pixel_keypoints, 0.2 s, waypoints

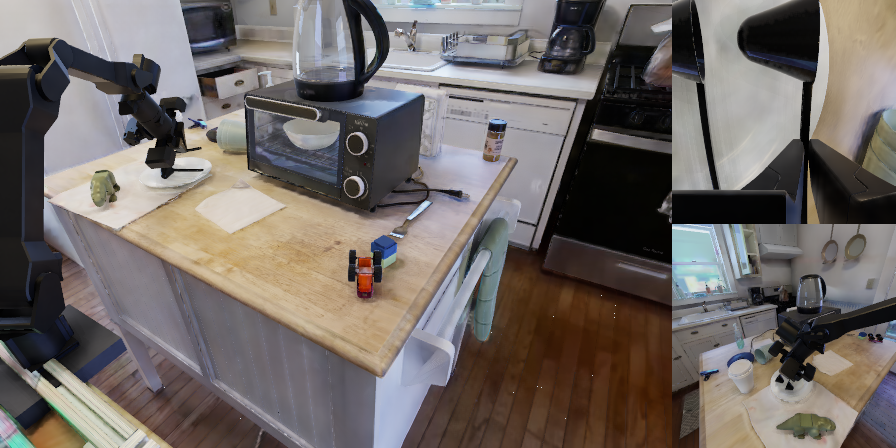R -388 -191 953, 17 38 91, 1 -92 39, 2. Camera 419, -2 -84 -55

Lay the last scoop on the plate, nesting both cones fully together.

R320347504349398501350391499
